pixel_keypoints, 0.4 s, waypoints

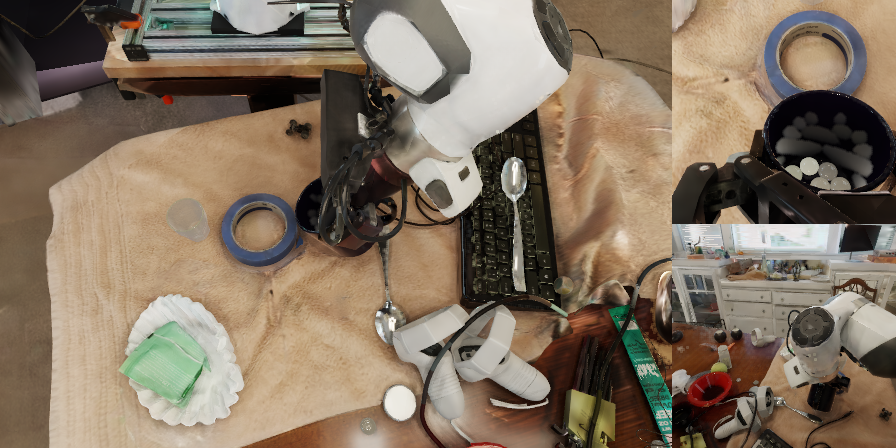R -13 -18 625, -53 39 75, -1 -89 46, 83. Camera 641, 1 -45 -89

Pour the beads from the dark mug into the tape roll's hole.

R483388458470500504470437475
